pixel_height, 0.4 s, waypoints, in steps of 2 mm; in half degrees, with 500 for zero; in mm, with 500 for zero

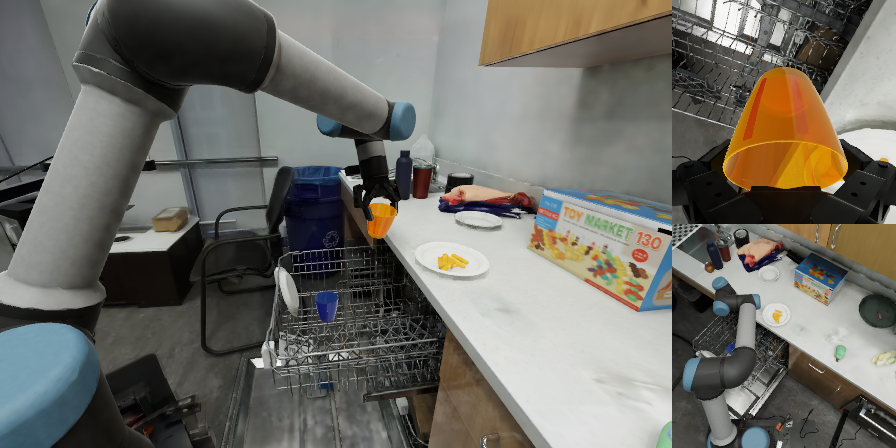R 123 250 697, 17 93 -33, 88 0 48, 72. Camera 1234, 0 36 93, 100 1 0

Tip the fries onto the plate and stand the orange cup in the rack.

R365238452475519491460
